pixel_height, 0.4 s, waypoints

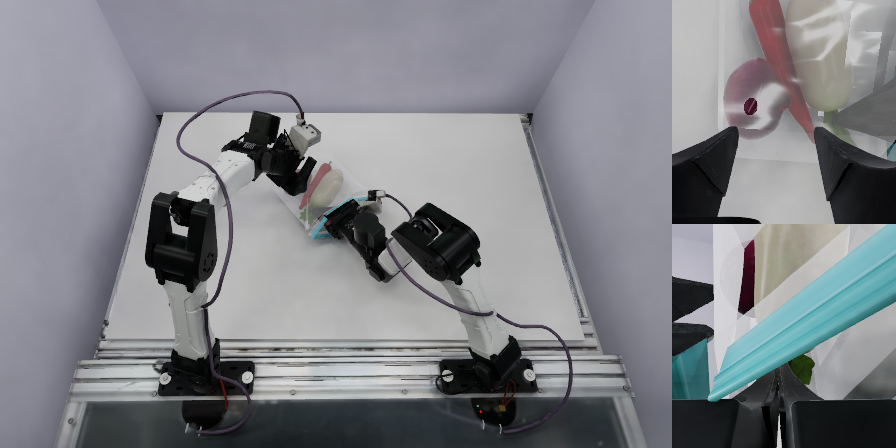R -44 927 580, -55 15 82, 31 95 3, 0. L -101 863 633, 48 76 45, 69 -1 -72, 65. Camera 967, 0 86 50, 100 0 0

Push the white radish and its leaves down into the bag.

R316211043500498502500 L296178098501500500500
